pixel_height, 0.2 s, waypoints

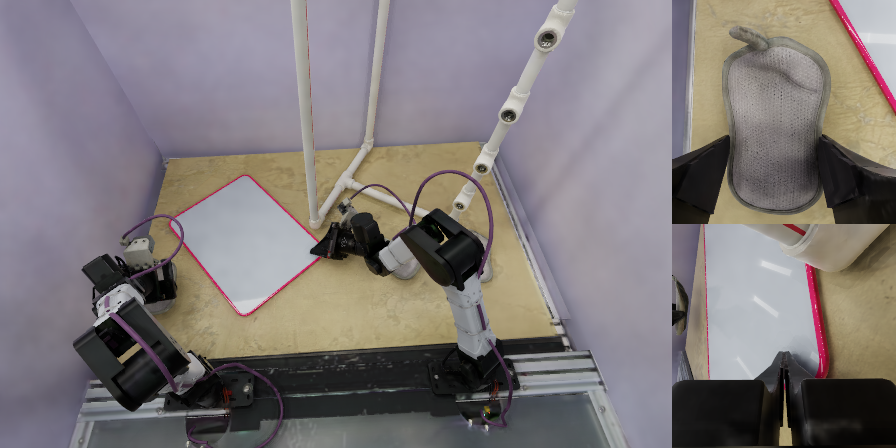R -74 894 515, -82 38 43, 54 77 35, 0. L -477 866 386, -12 75 65, 99 2 15, 77. Camera 915, -1 83 56, 100 2 0

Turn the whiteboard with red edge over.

R315247044509500499513 L153287045508510505459
